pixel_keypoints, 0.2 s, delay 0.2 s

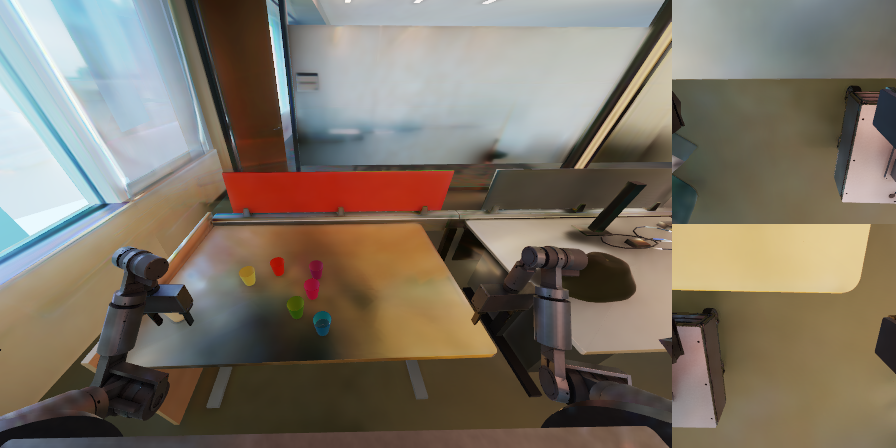R 531 331 751, 2 82 58, 100 -4 3, 96. L -548 330 735, -2 81 58, 100 0 3, 96. Base. Camera 933, 0 -82 -58

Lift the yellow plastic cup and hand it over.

L324613500 B520498500
